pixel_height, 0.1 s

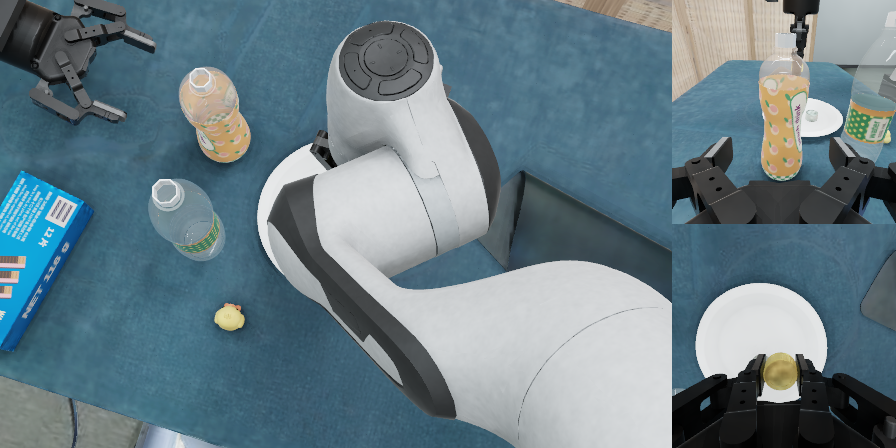R 38 864 244, 1 100 0, 91 -1 -41, 26. L -233 869 372, 92 25 -32, -32 -3 -95, 85. Camera 992, 0 97 23, 100 0 0

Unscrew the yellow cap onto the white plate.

R357185086501505501474 L135081123500500500501
